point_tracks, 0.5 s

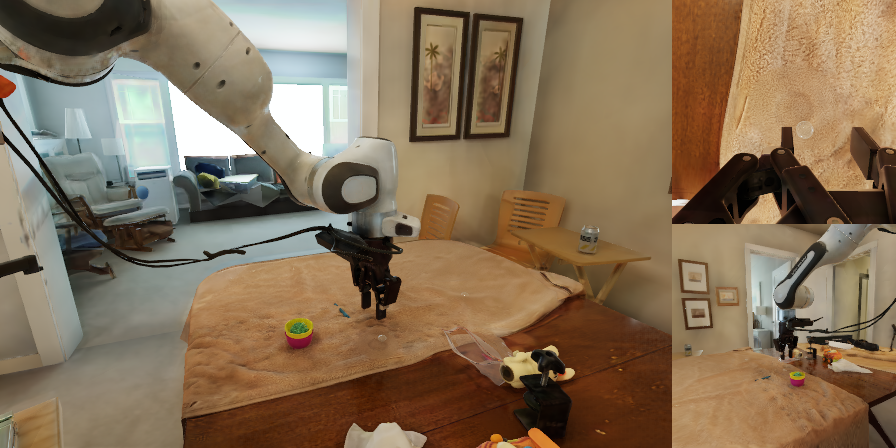R 78 178 686, 2 96 27, -51 -22 83, 48. Camera 441, -1 -96 -27
0: (373.7, 255.2, 0.654)
1: (383.6, 316.0, 0.658)
2: (363.8, 301.9, 0.714)

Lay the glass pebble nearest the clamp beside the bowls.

0: (384.0, 262.9, 0.665)
1: (392.9, 322.8, 0.669)
2: (372.7, 308.3, 0.725)
